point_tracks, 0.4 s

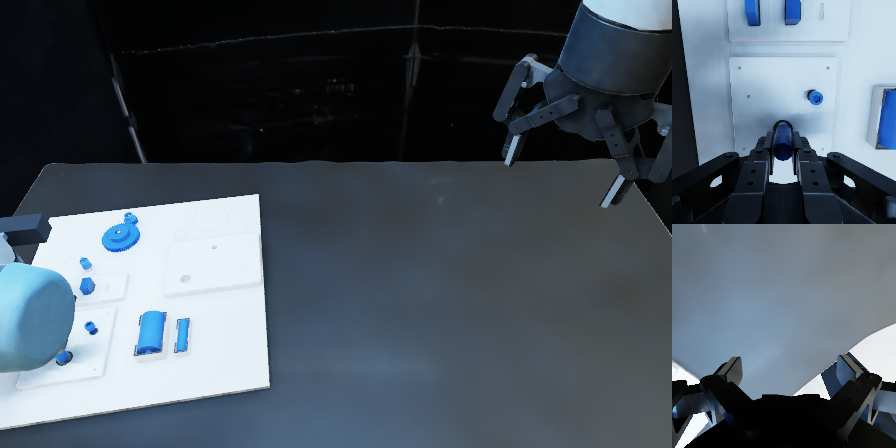R 213 -46 427, 0 68 73, 77 46 -43, 85. L -380 154 588, 1 68 73, 99 -12 10, 15. Camera 597, -1 -68 -73
0: (615.8, 56.3, 0.339)
1: (506.8, 154.5, 0.450)
2: (615.6, 200.5, 0.404)
10: (-4.3, 288.9, 0.500)
11: (61.2, 339.4, 0.590)
12: (33.5, 343.2, 0.586)

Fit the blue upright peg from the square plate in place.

0: (615.8, 56.4, 0.339)
1: (506.8, 154.6, 0.450)
2: (615.6, 200.5, 0.404)
10: (-1.1, 291.9, 0.504)
11: (57.5, 342.5, 0.593)
12: (41.7, 344.7, 0.591)
